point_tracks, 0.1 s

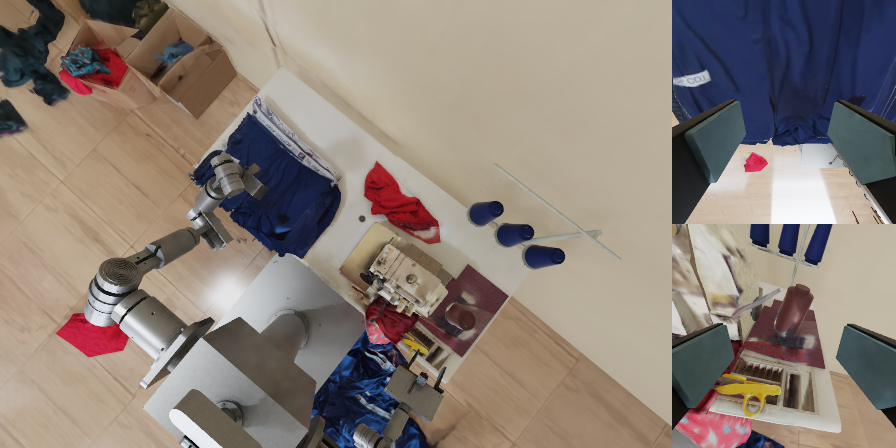R 292 433 1123, 58 -68 46, 82 50 -30, 82. L -276 -133 1174, 3 8 100, 77 64 -7, 67. Camera 1308, 0 -11 -99
0: (411.0, 397.0, 1.069)
1: (415.1, 352.7, 1.138)
2: (444.2, 372.6, 1.108)
10: (240.8, 175.6, 1.054)
11: (261.6, 191.9, 1.171)
12: (241.7, 175.1, 1.177)

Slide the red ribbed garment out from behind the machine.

0: (409.0, 394.7, 1.070)
1: (413.1, 350.8, 1.141)
2: (441.8, 370.8, 1.113)
10: (242.6, 176.3, 1.053)
11: (263.3, 192.4, 1.170)
12: (243.9, 175.2, 1.176)
